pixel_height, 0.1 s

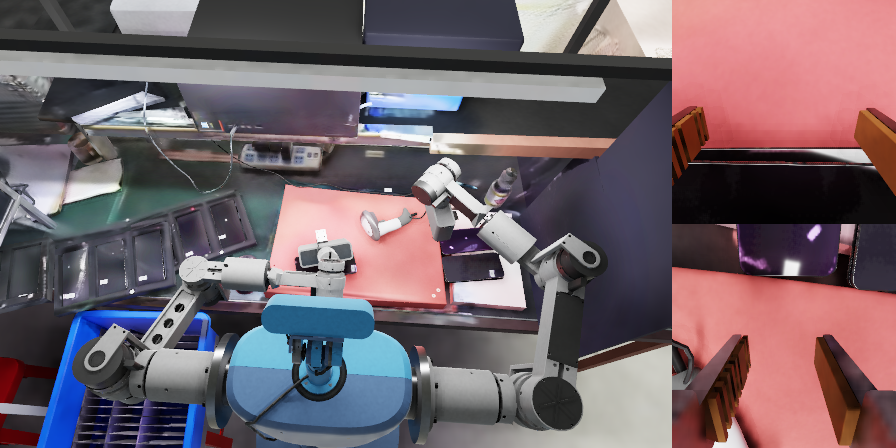R 283 1024 542, 10 99 1, 11 0 -99, 30. L -40 1061 505, -11 83 55, 98 0 19, 67. Camera 1151, 0 88 48, 100 0 0

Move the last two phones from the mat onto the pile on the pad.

R434230127500500500499 L308243120501499500501
